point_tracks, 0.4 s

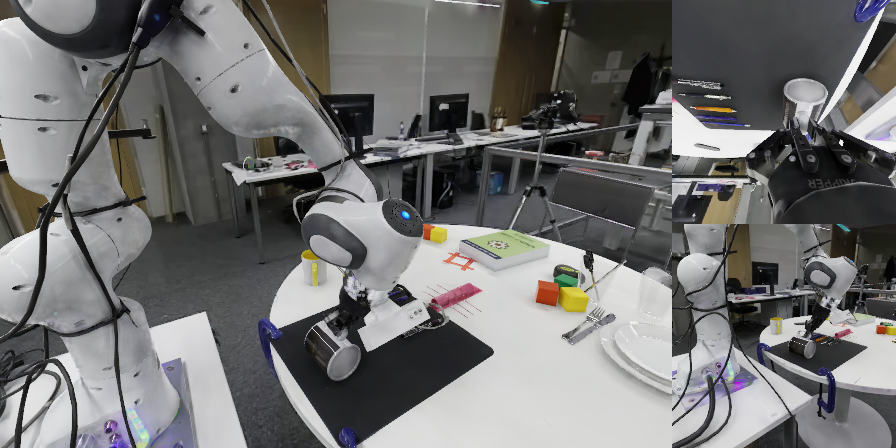R 13 221 713, -24 69 69, -82 23 -52, 19. Camera 578, -3 -93 -36
0: (358.5, 298.2, 0.631)
1: (349.7, 324.9, 0.724)
2: (334.5, 332.2, 0.703)

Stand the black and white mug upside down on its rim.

0: (346.9, 279.0, 0.650)
1: (341.2, 316.6, 0.725)
2: (333.5, 320.1, 0.715)
